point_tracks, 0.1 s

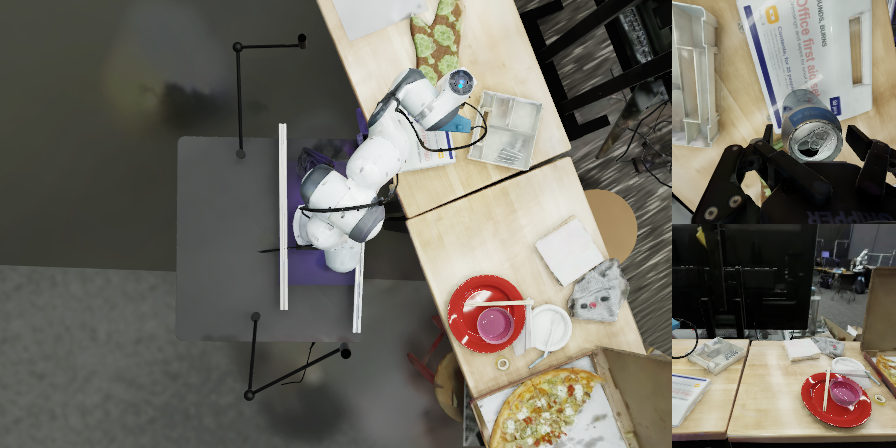R 309 -368 1876, -3 -1 100, -100 -8 -3, 88. Camera 1988, 3 1 -100
0: (442.9, 98.3, 1.756)
1: (452.3, 107.4, 1.878)
2: (417.8, 104.5, 1.875)

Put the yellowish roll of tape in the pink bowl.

0: (442.9, 99.1, 1.755)
1: (452.2, 108.2, 1.877)
2: (417.7, 105.3, 1.873)
